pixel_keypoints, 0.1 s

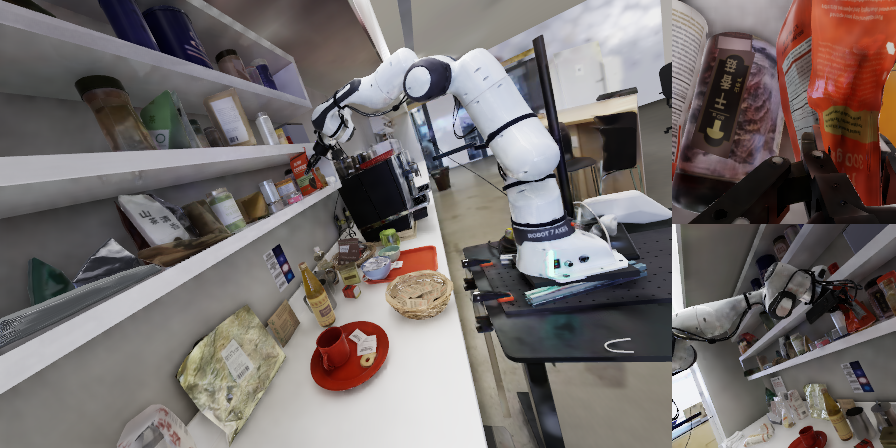R -142 -256 1143, -54 72 44, -19 40 -89, 25. Camera 547, -36 -91 -20

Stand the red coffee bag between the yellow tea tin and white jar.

R484392502474421516469425484
